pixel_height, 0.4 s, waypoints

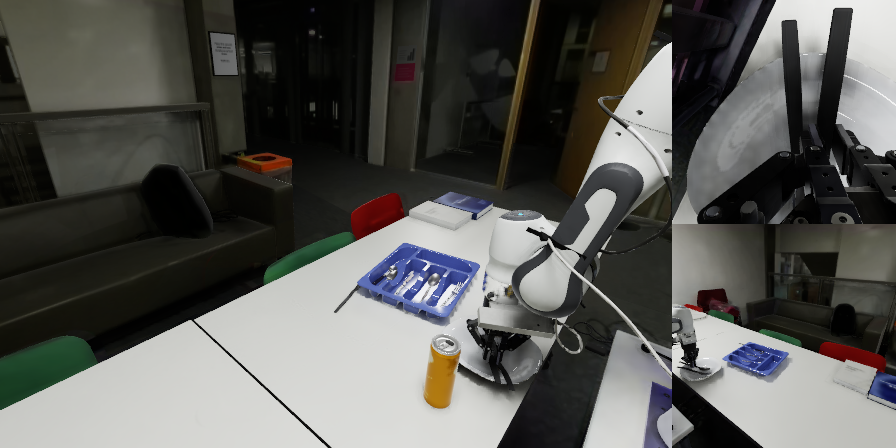R 357 585 620, 2 100 0, -97 2 24, 14. Camera 634, 0 39 92, 100 -1 0

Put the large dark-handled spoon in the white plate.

R485351048503500502486
